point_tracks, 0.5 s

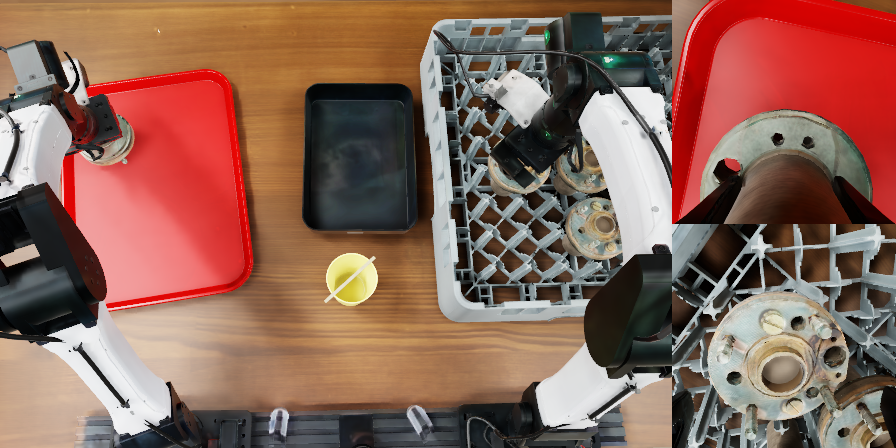R 281 -108 818, 2 16 99, 73 -68 9, 94. L -391 -156 927, -12 -10 99, 93 -35 8, 46. Camera 909, 0 -30 -95
0: (560.7, 120.8, 0.699)
1: (502.4, 175.7, 0.812)
2: (557.4, 122.9, 0.823)
10: (72.4, 123.5, 0.809)
11: (117.0, 122.3, 0.930)
12: (78.0, 135.8, 0.925)

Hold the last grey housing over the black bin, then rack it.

0: (566.7, 117.1, 0.683)
1: (506.0, 169.5, 0.799)
2: (563.4, 114.6, 0.805)
10: (66.0, 113.6, 0.779)
11: (100.3, 112.6, 0.897)
12: (88.4, 116.9, 0.896)
